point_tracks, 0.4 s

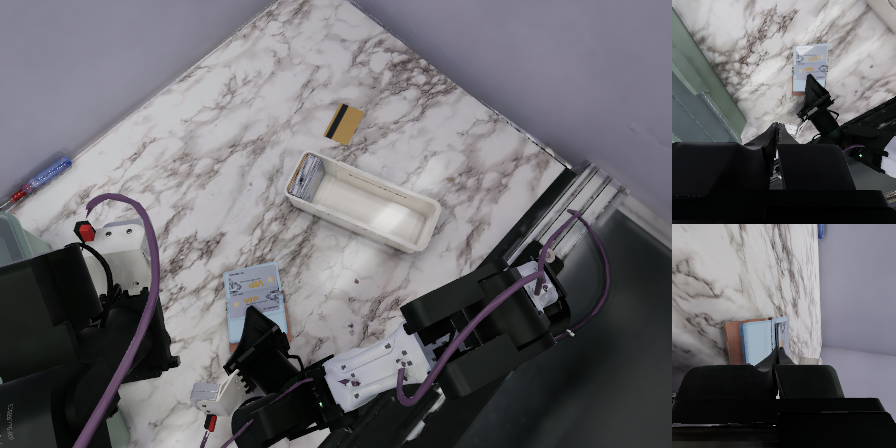R -144 157 705, -70 -46 54, -9 -70 -71, 0. L -212 135 503, -8 -10 99, 98 -16 6, 0. Camera 752, 0 -31 -95
0: (296.3, 363.5, 0.640)
1: (251.3, 320.7, 0.712)
2: (248.5, 314.1, 0.698)
10: (113.6, 385.2, 0.384)
11: (166.8, 335.4, 0.503)
12: (149.9, 338.4, 0.502)

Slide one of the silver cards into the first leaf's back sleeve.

0: (295.5, 363.9, 0.641)
1: (250.6, 320.8, 0.713)
2: (248.0, 314.3, 0.699)
10: (113.5, 385.3, 0.384)
11: (166.8, 335.5, 0.504)
12: (149.9, 338.5, 0.502)
